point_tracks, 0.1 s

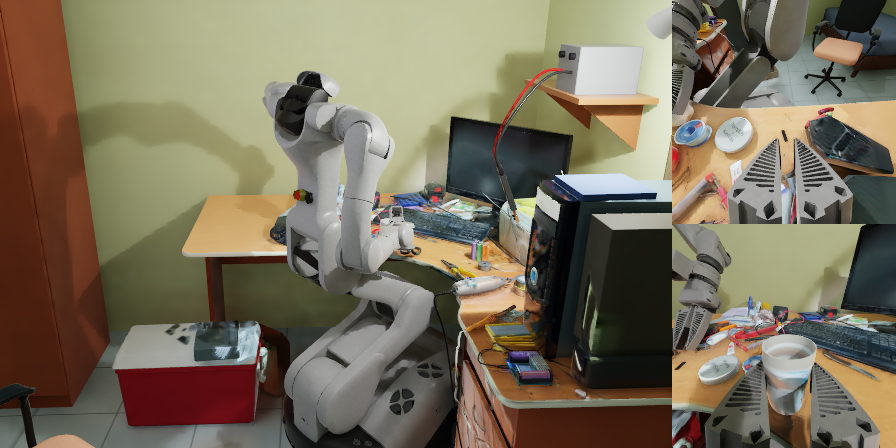R 196 36 2222, -4 0 100, 100 -1 4, 78. L -74 17 2300, -1 94 -34, -100 0 1, 24. Base. Camera 848, 0 -94 -34
0: (394.1, 234.3, 2.102)
1: (376.3, 234.0, 2.220)
2: (403.0, 233.7, 2.223)
10: (317.0, 199.0, 2.341)
11: (310.6, 228.5, 2.301)
12: (322.3, 228.5, 2.300)
base: (0.000, 0.000, 0.000)

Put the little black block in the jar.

0: (394.1, 234.3, 2.102)
1: (381.8, 233.9, 2.220)
2: (397.5, 233.7, 2.223)
10: (317.7, 201.3, 2.329)
11: (310.8, 230.9, 2.288)
12: (323.4, 230.9, 2.287)
